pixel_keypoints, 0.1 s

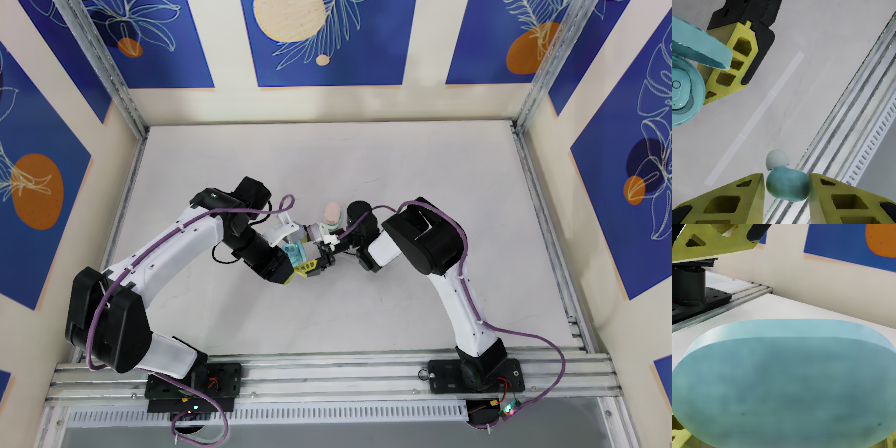R -103 77 984, -94 31 -15, -34 -89 31, 58. L -108 110 886, 52 59 62, 58 30 -76, 19. Camera 961, -1 -52 -86

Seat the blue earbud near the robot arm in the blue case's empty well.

R504525500459559506455538494 L408512494449562502439559493
